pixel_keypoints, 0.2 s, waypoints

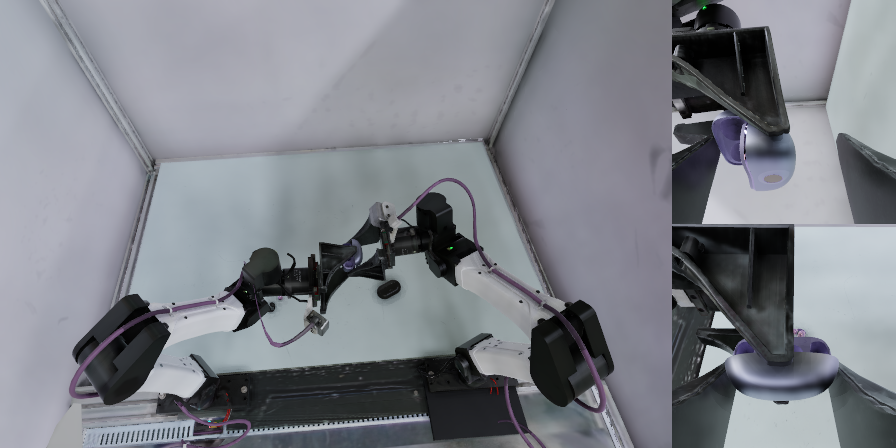R 32 72 826, -99 15 8, -9 -83 56, 64. L 30 86 828, 100 -4 7, -3 57 82, 85. Camera 956, -2 -56 -83

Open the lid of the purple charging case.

R570539502516563517514538490 L457563499511574495513541501
